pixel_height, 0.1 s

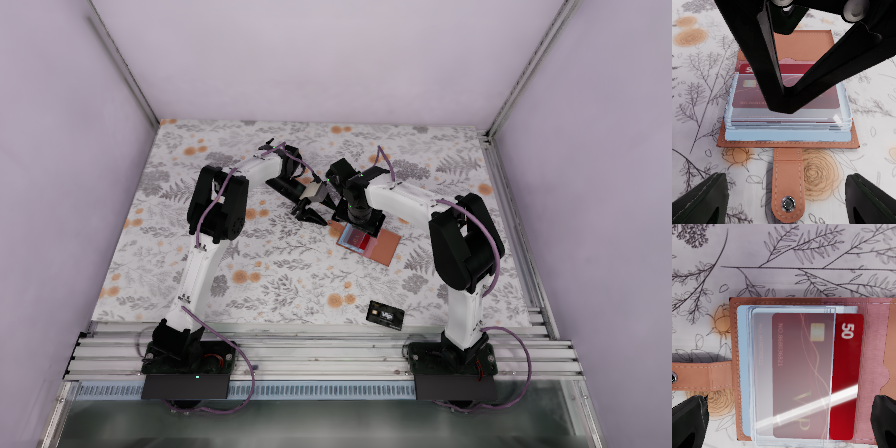R 93 788 447, 7 98 21, 91 2 -42, 79. L 11 803 485, 82 44 -37, -41 -1 -91, 58. Camera 850, 4 87 49, 100 -4 0

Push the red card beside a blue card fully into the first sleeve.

R361225059501501494499 L328215044500500501499
